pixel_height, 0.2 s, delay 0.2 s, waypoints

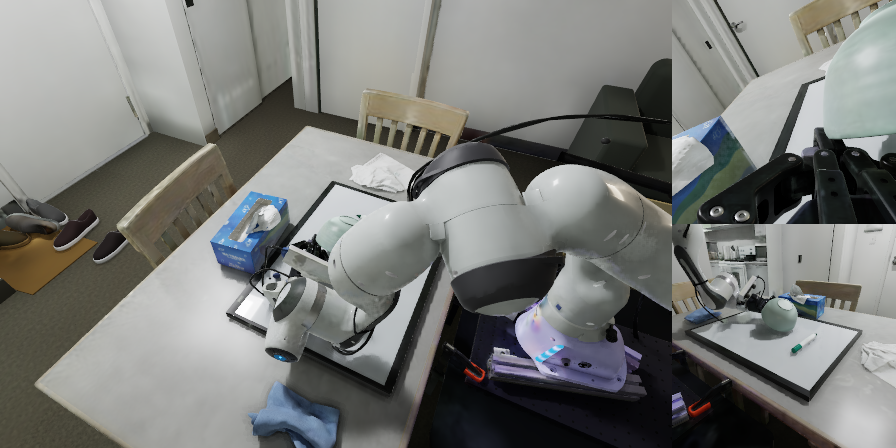R -56 723 659, 15 7 99, 87 46 -17, 5. Camera 799, 0 71 70, 100 0 0

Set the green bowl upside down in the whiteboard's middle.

R319242065498503499496
